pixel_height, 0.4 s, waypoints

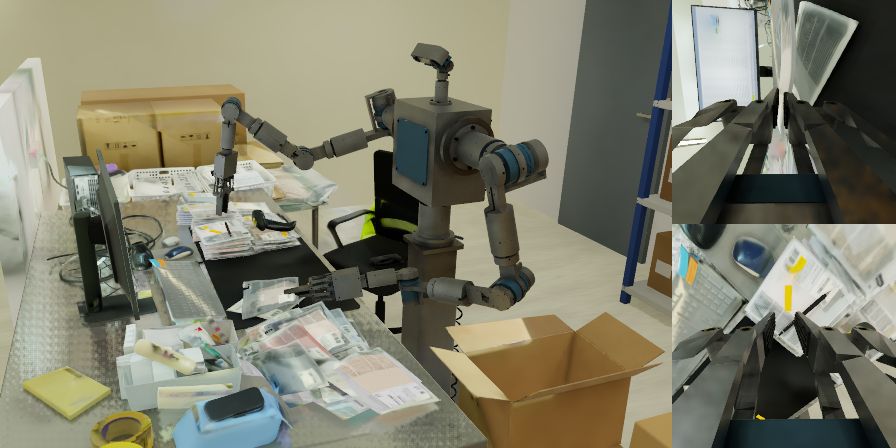R -403 718 2110, -15 99 7, 41 0 91, 26. L -138 836 1688, -98 17 -3, 17 99 2, 6. Camera 886, 0 34 94, 100 0 0

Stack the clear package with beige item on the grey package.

R222211165500501500501 L284295044498504499494
